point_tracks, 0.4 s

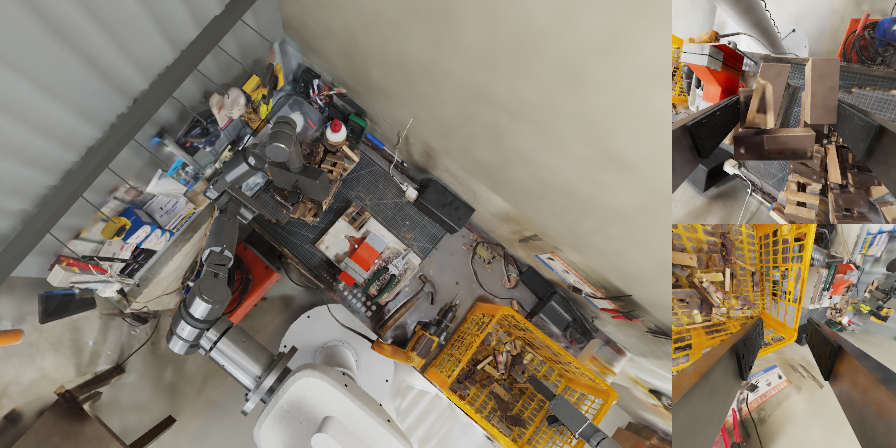R 517 411 1143, -38 -39 84, -65 -53 -54, 40. L -84 -47 1331, 13 60 79, -86 -32 39, 80. Camera 1533, 0 -15 -99
0: (576.2, 420.0, 1.042)
1: (542.0, 388.2, 1.159)
2: (532.6, 380.4, 1.126)
10: (300.2, 181.1, 1.237)
11: (294.0, 203.2, 1.351)
12: (322.2, 213.6, 1.312)

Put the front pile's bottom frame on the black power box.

0: (576.1, 420.0, 1.044)
1: (542.1, 388.4, 1.161)
2: (532.7, 380.4, 1.129)
10: (307.2, 179.1, 1.216)
11: (305.9, 208.5, 1.312)
12: (325.6, 204.8, 1.309)
